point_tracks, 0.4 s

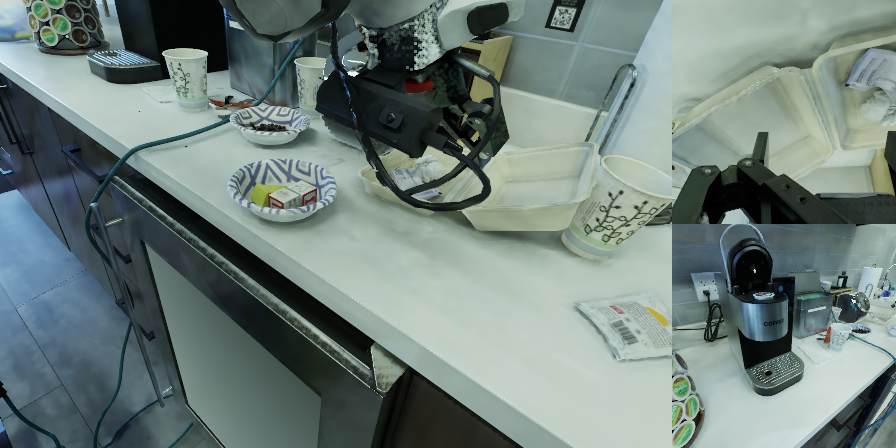R 148 -92 485, 44 46 77, -61 -47 63, 84. Camera 302, 7 -82 -57
0: (430.0, 78.9, 0.392)
1: (489.5, 166.4, 0.452)
2: (422.4, 137.0, 0.518)

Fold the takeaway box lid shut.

0: (483.5, 118.3, 0.359)
1: (557.9, 182.9, 0.418)
2: (474.1, 153.5, 0.484)
